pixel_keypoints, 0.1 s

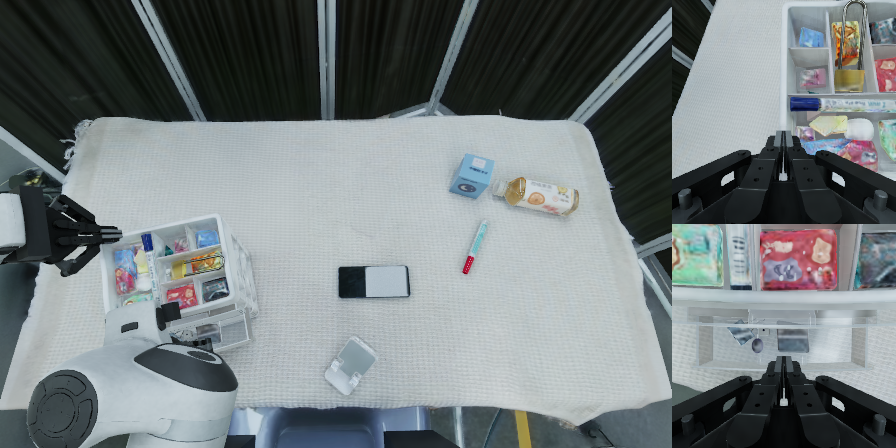R -259 218 645, -6 17 98, 97 -24 10, 1. L -383 19 621, 42 2 91, 23 96 -12, 1. Camera 851, 1 -36 -93

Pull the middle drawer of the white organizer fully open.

R332690560353676550362672549 L192524505276528504275514503
